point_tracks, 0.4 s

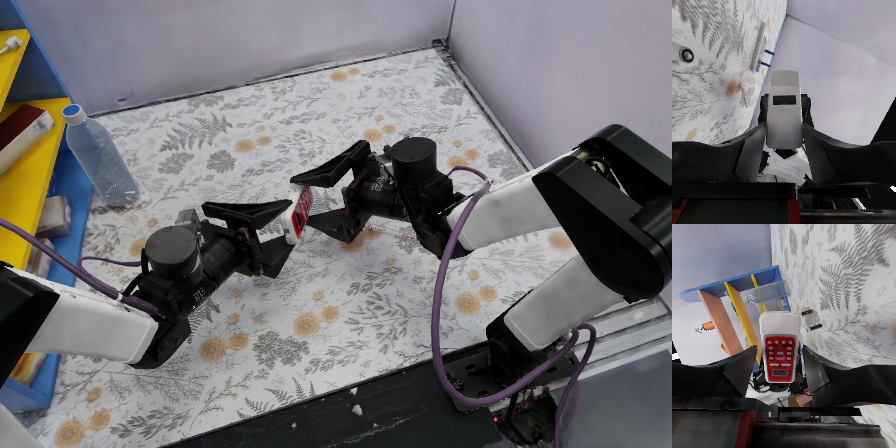R -44 -40 733, -84 -19 51, 19 78 60, 73. L -75 -5 699, 54 -58 61, -18 -79 -58, 55. Camera 702, 0 -57 -82
0: (375.8, 212.4, 0.671)
1: (300.2, 172.7, 0.705)
2: (313.9, 221.9, 0.761)
10: (229.7, 272.8, 0.626)
11: (278.8, 199.7, 0.677)
12: (291.3, 240.2, 0.721)

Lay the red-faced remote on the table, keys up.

0: (375.8, 212.6, 0.672)
1: (302.9, 182.4, 0.715)
2: (311.7, 213.7, 0.751)
10: (229.6, 272.6, 0.626)
11: (279.9, 203.6, 0.681)
12: (290.1, 236.0, 0.716)
